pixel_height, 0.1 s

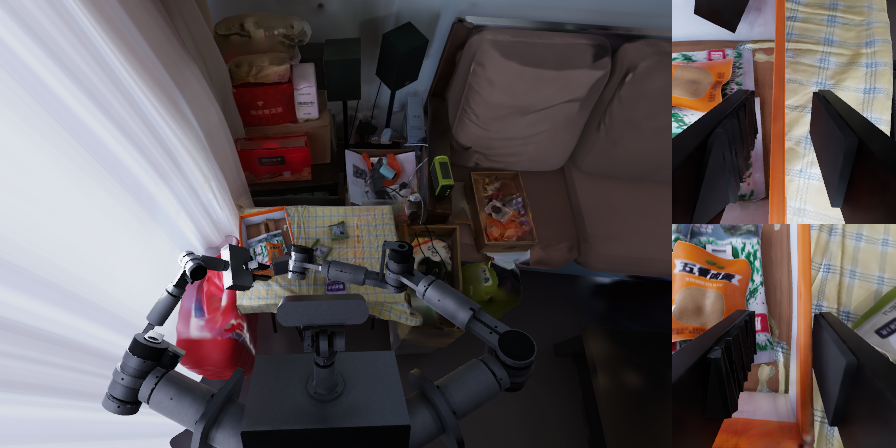R -151 1244 555, -15 81 57, 97 2 23, 33. L -244 1243 487, 64 75 15, 22 1 -97, 32. Camera 1307, 0 88 48, 100 0 0

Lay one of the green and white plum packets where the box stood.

R293257081500500500498 L265271083498499509501
